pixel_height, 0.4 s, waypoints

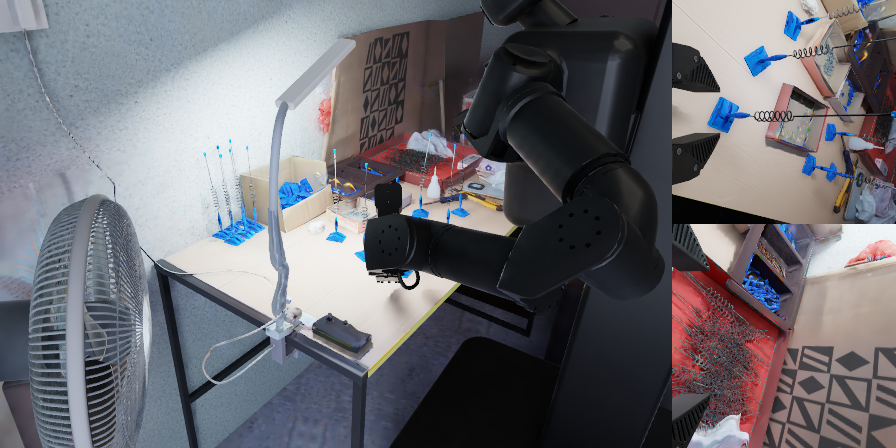R 354 476 1518, -79 58 20, 24 1 97, 108. L 134 560 888, 15 64 75, 99 -8 -13, 41. Camera 626, 0 47 88, 100 -1 0

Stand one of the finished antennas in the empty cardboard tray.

L398264059500500499499
